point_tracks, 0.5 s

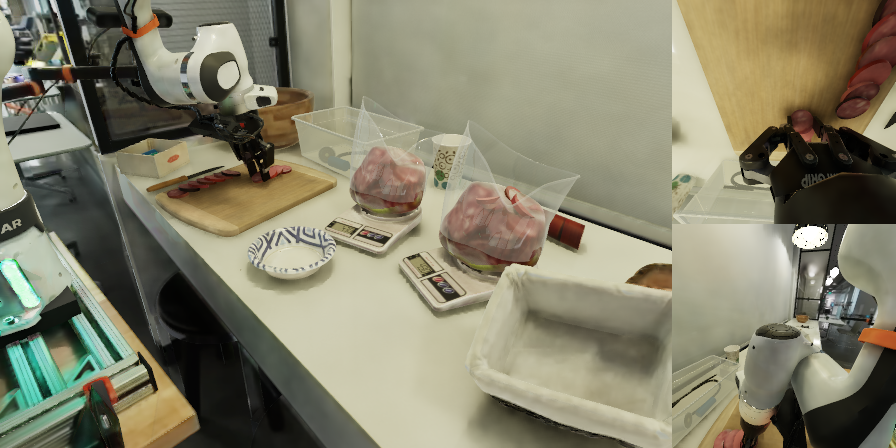R -187 -121 1055, 15 80 59, -77 -27 57, 42. Camera 416, -3 -88 -47
0: (245.9, 128.8, 0.985)
1: (268.1, 177.0, 1.037)
2: (251.0, 171.7, 1.073)

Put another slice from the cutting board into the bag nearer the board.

0: (255.8, 98.1, 0.931)
1: (272.3, 149.1, 0.994)
2: (266.2, 147.6, 1.006)
